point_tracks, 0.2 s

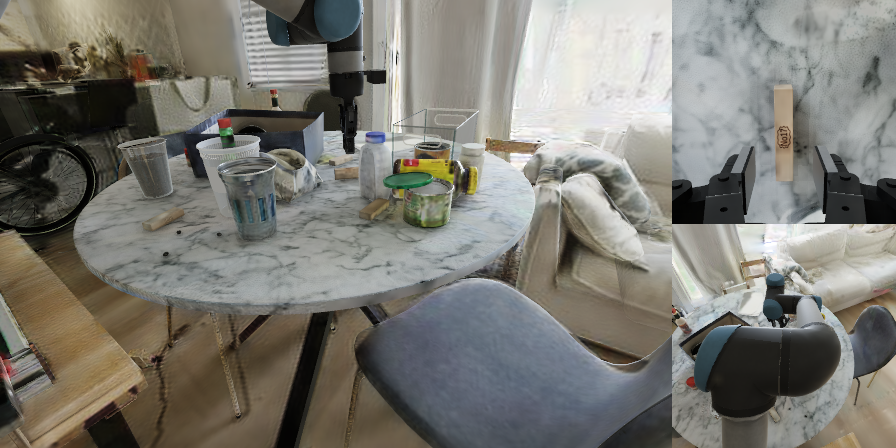R 30 -190 777, 5 89 45, 9 45 -89, 34. Camera 273, -5 -89 -46
0: (346.8, 89.5, 0.723)
1: (347.2, 141.4, 0.801)
2: (350.1, 146.7, 0.753)

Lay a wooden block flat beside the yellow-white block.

0: (346.7, 98.1, 0.730)
1: (347.0, 148.6, 0.809)
2: (350.0, 154.3, 0.760)
